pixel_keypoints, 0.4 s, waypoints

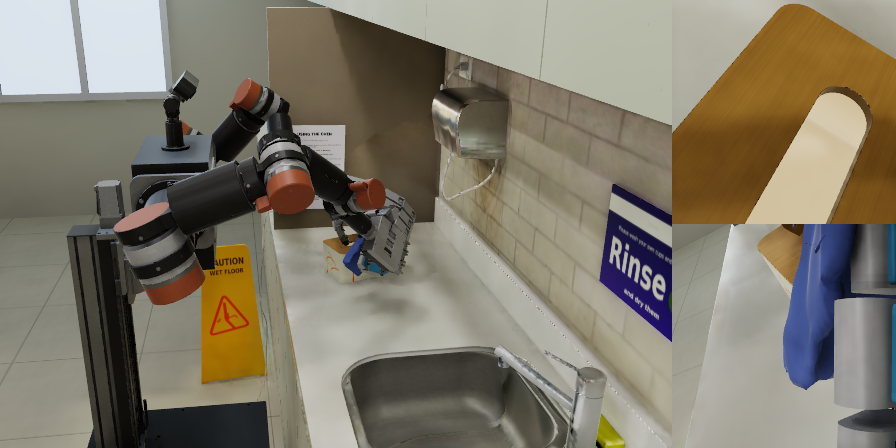R 76 46 1837, -68 6 73, -38 -89 -27, 0, tips -97 -74 129, -83 -87 116, -50 -87 91, -26 -104 88. L 81 31 2001, 11 68 73, 98 -19 3, 144, tips -103 37 147, -158 206 126, -126 221 127, -95 236 126. Camera 840, 0 -94 -34

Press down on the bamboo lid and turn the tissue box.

R554540497527548503526537505t499500500i500500500m500500500r500500500 L521477494553515494493525495t500501500i500500500r500500500
